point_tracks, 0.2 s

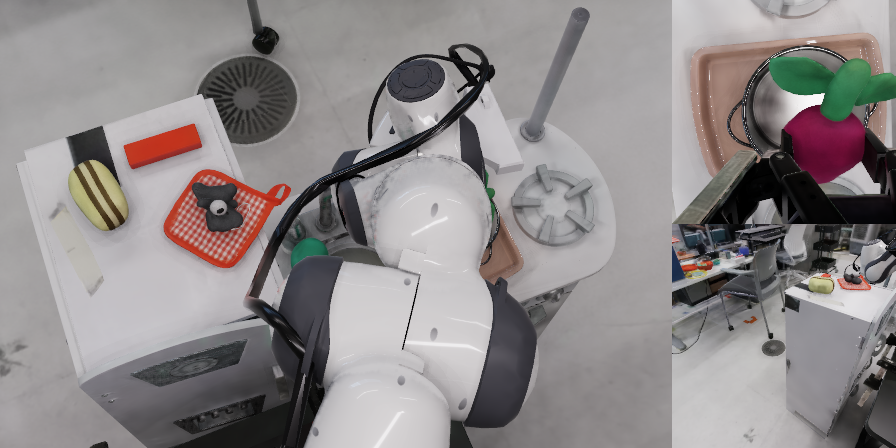R 176 -25 1403, 25 41 88, 29 83 -47, 51. Camera 1054, 0 -38 -93
0: (442.2, 169.8, 1.298)
1: (446.3, 187.5, 1.420)
2: (462.8, 226.8, 1.387)

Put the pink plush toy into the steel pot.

0: (442.8, 174.7, 1.308)
1: (452.5, 203.0, 1.420)
2: (459.2, 219.6, 1.406)
